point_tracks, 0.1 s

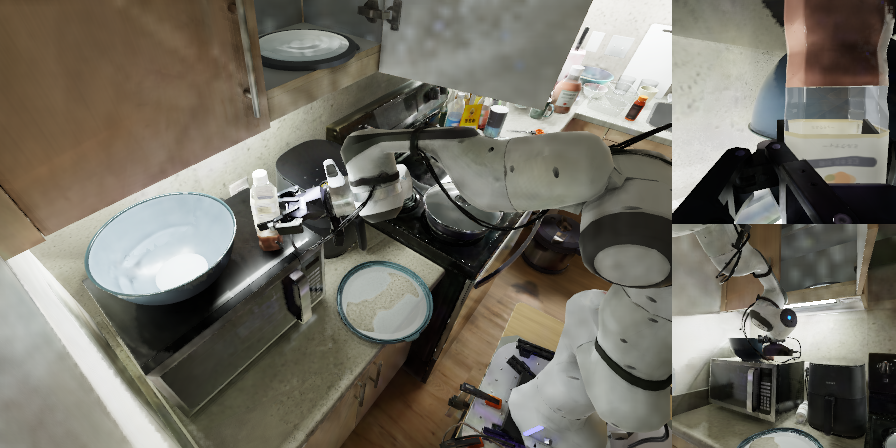R -172 -15 801, -97 24 10, 10 70 -71, 56. Camera 930, 0 -71 -70
0: (311.7, 204.8, 0.790)
1: (263.2, 206.6, 0.828)
2: (261.7, 228.9, 0.774)

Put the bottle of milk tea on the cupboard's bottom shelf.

0: (311.8, 198.7, 0.776)
1: (262.2, 206.8, 0.801)
2: (261.5, 217.2, 0.775)
